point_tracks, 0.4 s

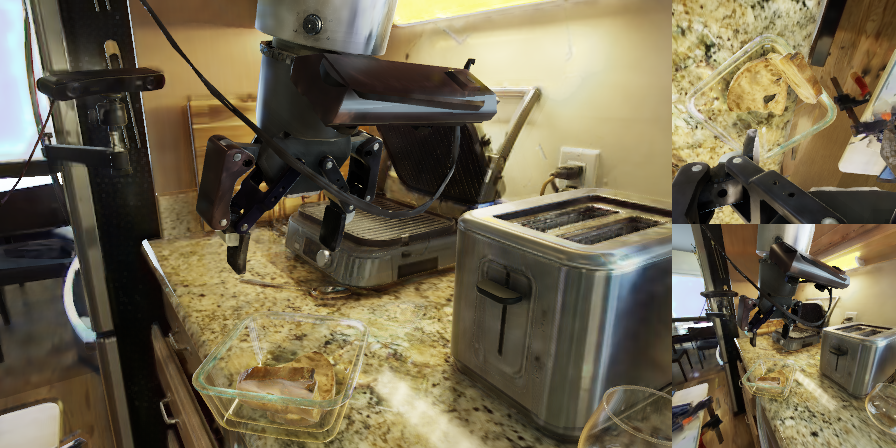R -42 28 383, -19 87 45, -77 16 -62, 88. Camera 345, -2 -96 -30
0: (309.0, 117.5, 0.328)
1: (335.5, 245.6, 0.416)
2: (226.8, 271.9, 0.349)

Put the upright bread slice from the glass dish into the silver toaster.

0: (331.4, 162.4, 0.334)
1: (326.7, 260.8, 0.438)
2: (270.5, 325.5, 0.348)
